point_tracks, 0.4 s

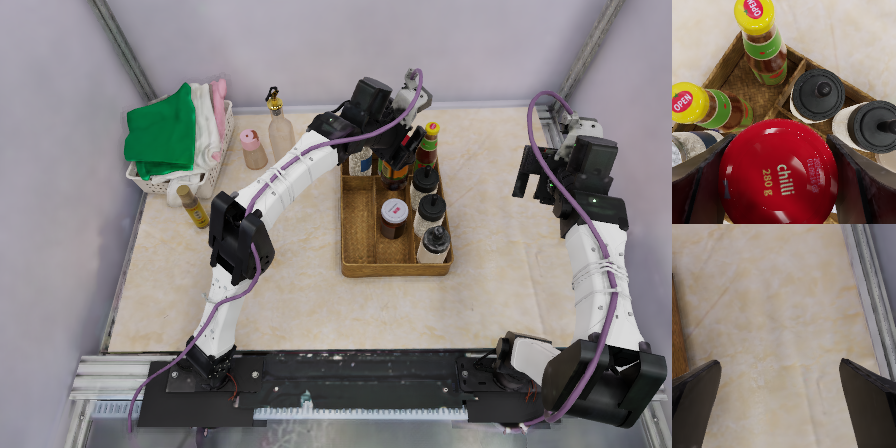R 421 -81 865, 19 -39 90, 98 16 -14, 87. L 146 -167 941, 70 -11 70, 54 72 -44, 66. Camera 952, -4 -50 -87
0: (560.7, 205.1, 0.757)
1: (516.7, 180.2, 0.872)
2: (572.2, 188.1, 0.857)
10: (366.5, 146.9, 0.857)
11: (414.4, 160.8, 0.923)
12: (390.4, 135.7, 0.960)

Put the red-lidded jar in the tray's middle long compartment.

0: (560.7, 205.0, 0.757)
1: (516.5, 180.1, 0.873)
2: (572.4, 188.1, 0.857)
10: (366.9, 151.3, 0.870)
11: (408.1, 158.1, 0.945)
12: (395.8, 145.3, 0.964)
